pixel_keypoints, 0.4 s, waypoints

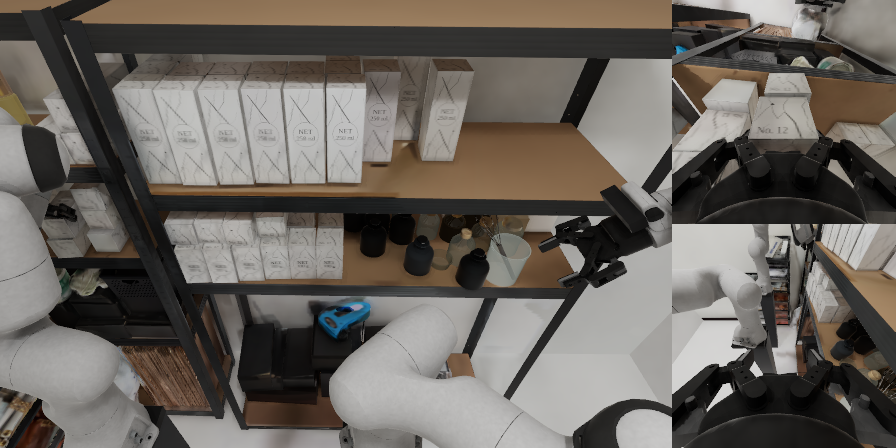R 424 79 740, -77 48 42, 1 -66 76, 85. L -830 -15 1131, -5 29 96, -100 5 -7, 75. Camera 869, 0 -75 -66

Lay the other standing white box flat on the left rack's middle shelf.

R780518500727591500704532500 L195474498212495498238492497
